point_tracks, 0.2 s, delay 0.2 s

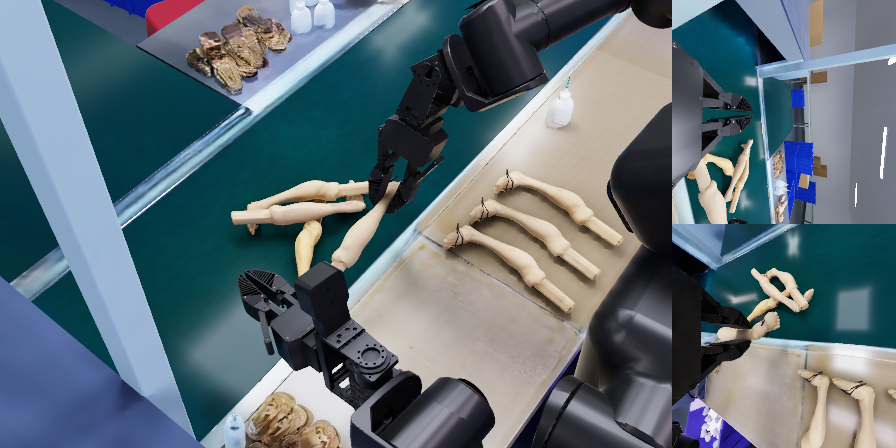R 77 -35 1174, -31 76 57, 80 53 -27, 18. L -111 77 986, -65 -41 64, 75 -50 44, 5. Camera 1025, -1 -64 -77
0: (414.3, 136.8, 1.105)
1: (375.7, 195.0, 1.179)
2: (396.0, 207.8, 1.169)
10: (308.9, 330.5, 0.909)
11: (258.0, 278.8, 0.991)
12: (242.6, 289.1, 0.980)

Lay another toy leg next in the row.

0: (431.3, 139.1, 1.116)
1: (401.4, 206.0, 1.177)
2: (413.7, 210.3, 1.175)
10: (308.9, 330.5, 0.909)
11: (257.9, 278.8, 0.991)
12: (242.7, 289.1, 0.980)
